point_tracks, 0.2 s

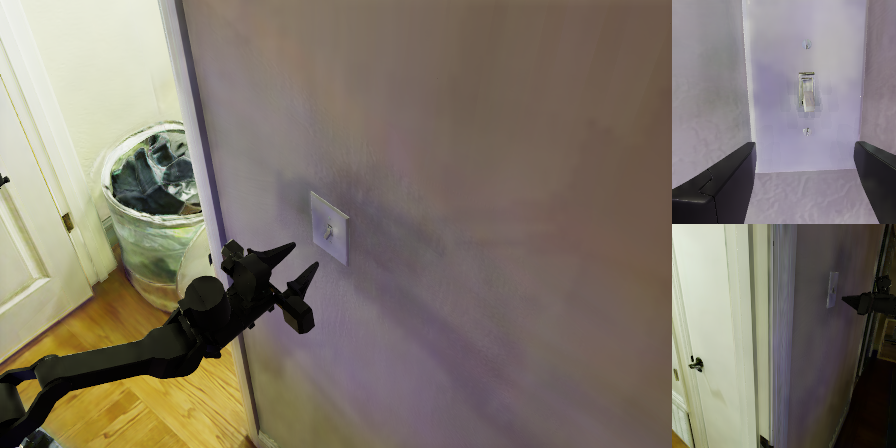R -55 55 1283, 71 -60 38, 70 56 -44, 50. Camera 1341, -1 -63 -78
0: (244.5, 306.0, 1.238)
1: (286.4, 245.8, 1.298)
2: (316.3, 271.0, 1.267)

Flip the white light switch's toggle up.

0: (251.2, 303.8, 1.244)
1: (301.4, 251.3, 1.295)
2: (313.5, 261.4, 1.283)
